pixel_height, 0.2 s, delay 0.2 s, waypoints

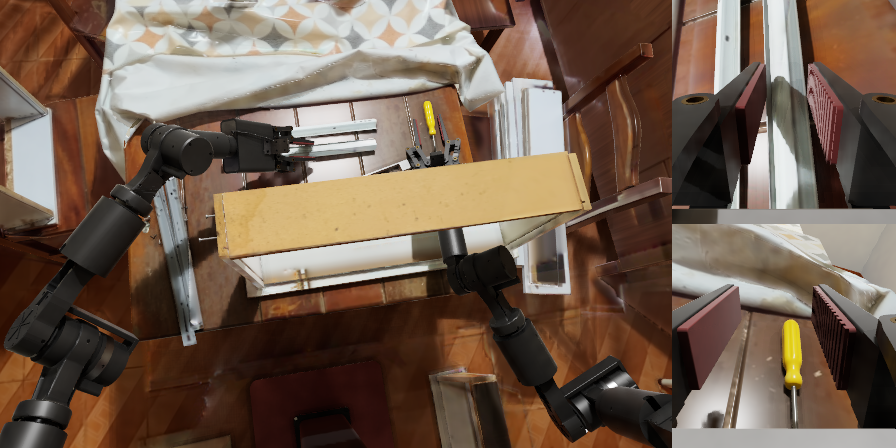R 273 911 459, -4 26 96, 96 -26 11, 44. L 15 955 409, 65 71 28, 8 31 -95, 26. Camera 994, 8 97 25, 100 -8 0

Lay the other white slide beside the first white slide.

R428125083500500499502 L315152025499501499474
